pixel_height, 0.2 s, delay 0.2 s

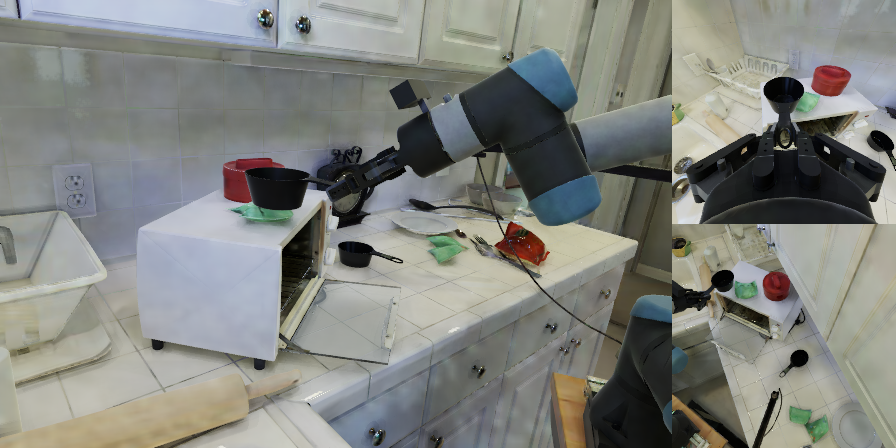R 21 150 622, -77 56 31, 37 0 93, 21. Camera 440, 2 31 95, 100 -7 0

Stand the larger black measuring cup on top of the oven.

R266197265500493500479
